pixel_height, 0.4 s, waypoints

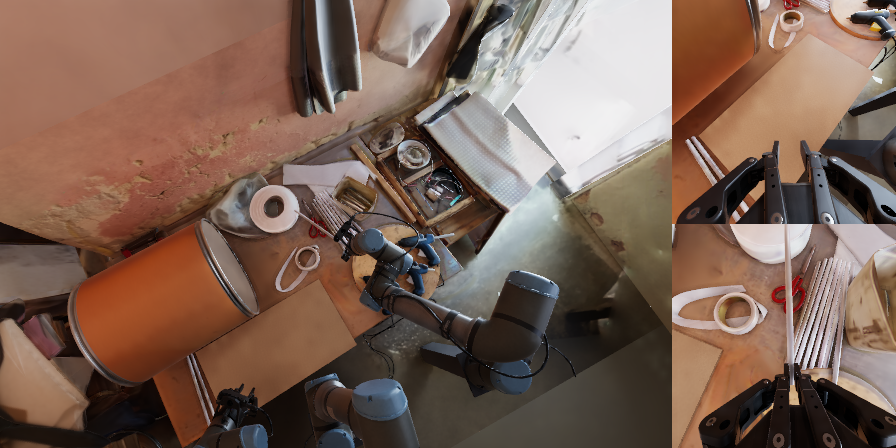R 56 1303 298, -20 97 16, 60 -1 80, 10. L -299 1245 -211, 13 90 41, 95 0 -30, 36. Camera 1400, 0 96 29, 100 0 0

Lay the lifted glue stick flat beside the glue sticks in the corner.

R349270117500444501490 L264371173500537501501
